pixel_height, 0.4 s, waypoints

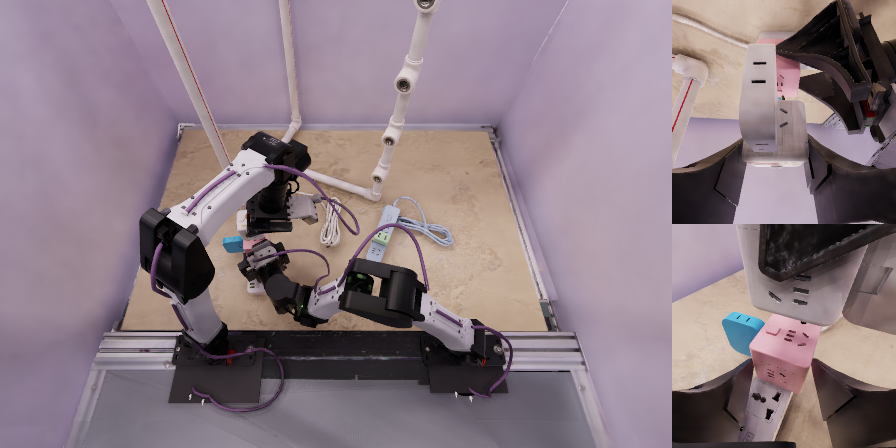R -208 785 354, -52 2 86, 86 -1 52, 65. L -201 683 377, -26 97 -3, 13 0 -99, 58. Camera 855, 0 88 48, 100 0 0

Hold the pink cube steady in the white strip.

R259251070501491500520 L252223172500500500460
